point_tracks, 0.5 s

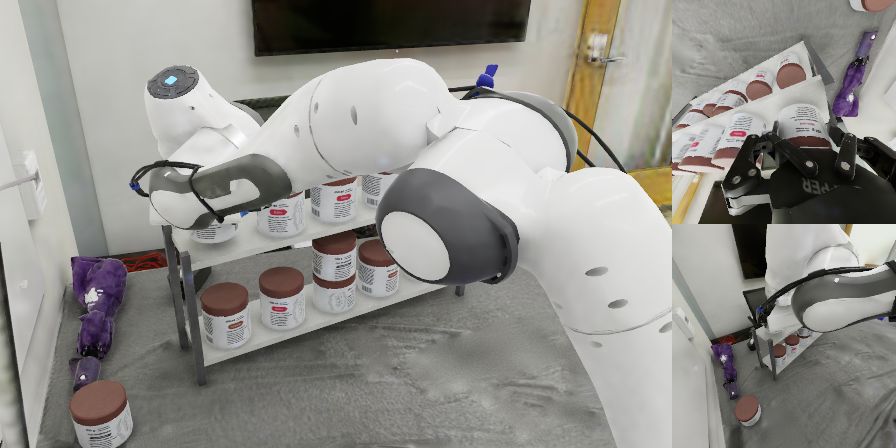R -225 -6 1066, -3 52 85, -100 1 -4, 84. Camera 843, 0 -88 -48
0: (198.6, 181.1, 0.963)
1: (238.8, 220.3, 1.068)
2: (180.0, 220.6, 1.063)

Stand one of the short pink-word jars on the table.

0: (203.9, 176.8, 0.948)
1: (234.0, 216.6, 1.052)
2: (197.4, 217.0, 1.050)
